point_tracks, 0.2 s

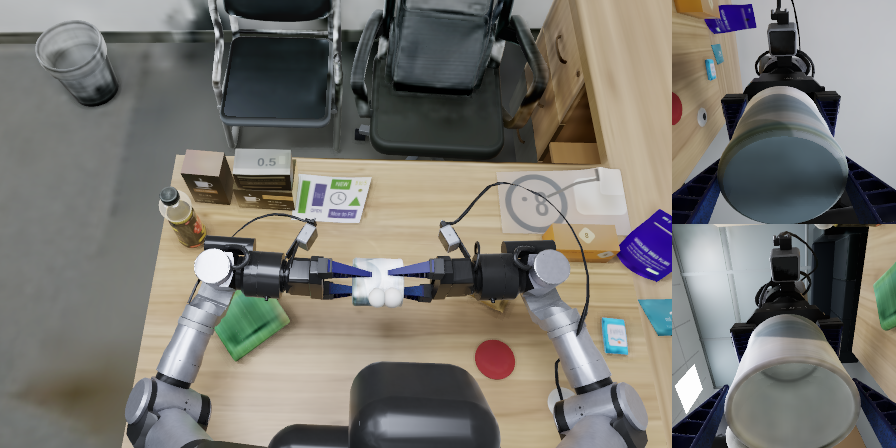R 103 109 1051, -100 -3 2, 1 43 90, 103. L 56 110 1051, 100 2 -2, -1 -43 -90, 92. Camera 1301, -1 -43 -90
0: (454.3, 283.5, 1.048)
1: (393.2, 270.0, 0.995)
2: (387.9, 292.1, 1.106)
10: (302.1, 280.5, 1.054)
11: (366.7, 271.6, 1.001)
12: (364.5, 291.5, 1.101)

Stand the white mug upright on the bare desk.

0: (452.6, 283.9, 1.048)
1: (390.4, 274.6, 1.013)
2: (387.1, 289.4, 1.088)
10: (302.1, 280.4, 1.053)
11: (366.3, 275.5, 1.019)
12: (364.9, 287.9, 1.082)
